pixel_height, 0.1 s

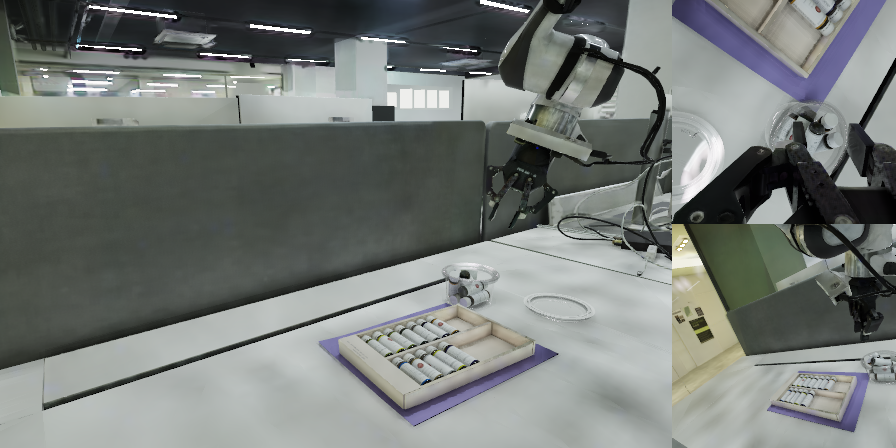R 325 183 797, -37 93 1, -84 -35 41, 32. Camera 390, -1 23 97, 100 2 0

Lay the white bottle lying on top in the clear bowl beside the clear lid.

R492230176493516509501
